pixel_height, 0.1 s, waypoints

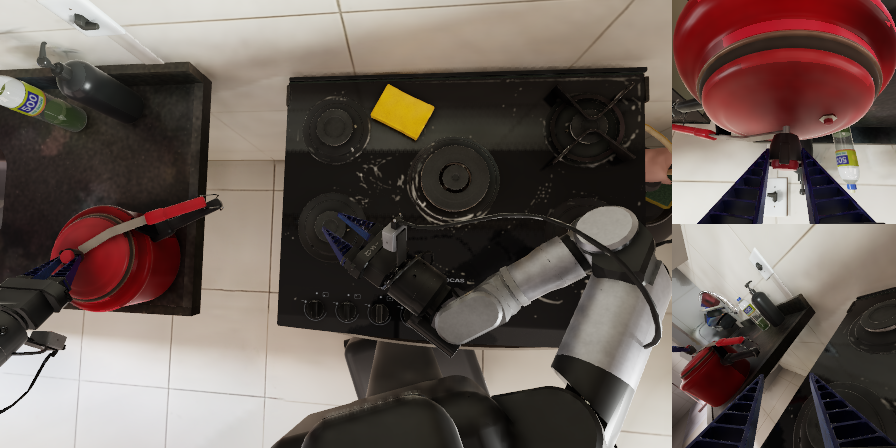R -120 772 56, -78 6 62, 53 61 59, 48. L -615 683 -15, 4 80 59, -100 3 3, 33. Camera 896, -15 99 7, 99 15 0

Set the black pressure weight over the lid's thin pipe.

R334223124500500500501 L072260206499500500467
